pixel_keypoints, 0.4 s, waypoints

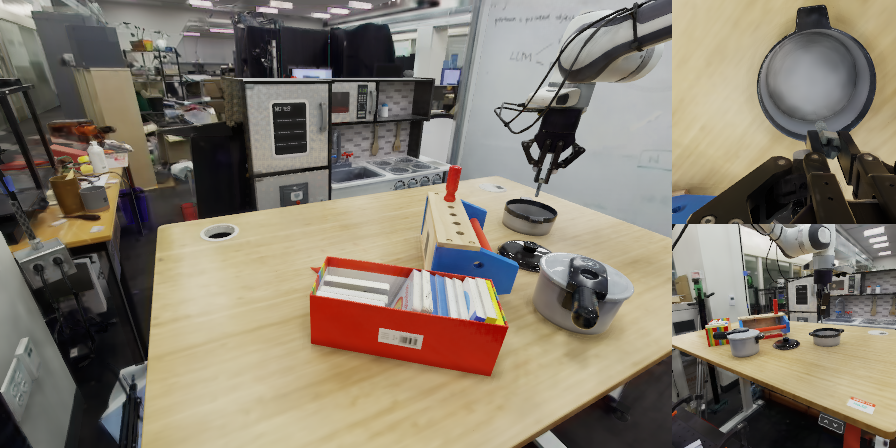R 515 -116 811, -3 90 43, 91 20 -37, 18. Camera 392, 2 -89 -45

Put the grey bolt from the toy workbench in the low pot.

R718366526698436523707437531
